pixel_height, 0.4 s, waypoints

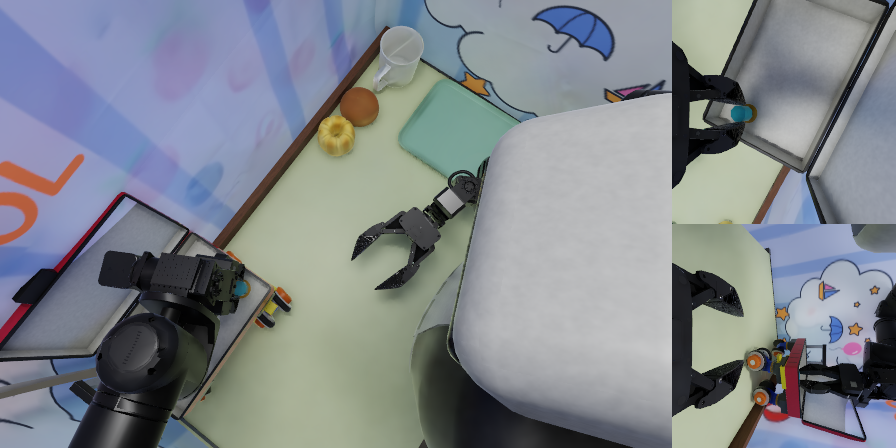R 57 772 61, -77 17 -61, -62 0 78, 69. L -178 704 29, 0 100 1, 15 -1 99, 26. Camera 871, 0 98 21, 100 0 0

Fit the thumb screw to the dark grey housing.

R365274099500500500501 L235289164500607501494
